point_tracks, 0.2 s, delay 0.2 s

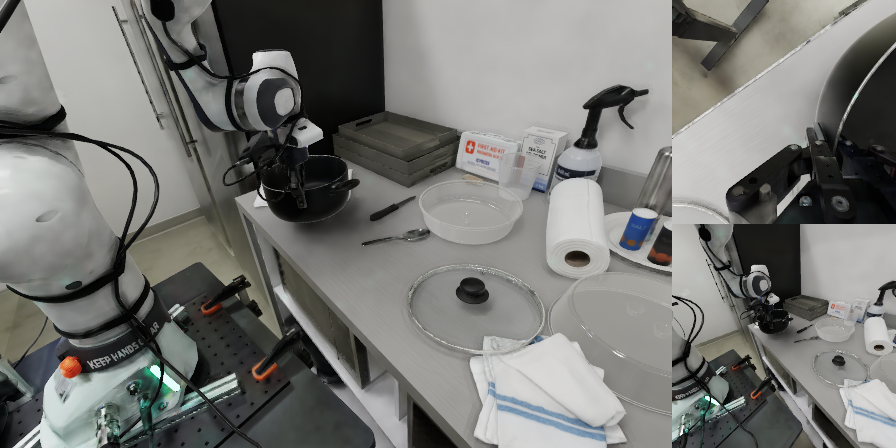R -85 -55 834, 12 83 55, 0 -55 83, 4. Camera 540, -12 -83 -55
0: (293.3, 157.5, 0.768)
1: (301.8, 204.6, 0.824)
2: (302.6, 199.9, 0.844)

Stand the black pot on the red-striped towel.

0: (292.2, 158.1, 0.766)
1: (300.9, 204.9, 0.823)
2: (301.7, 200.9, 0.840)
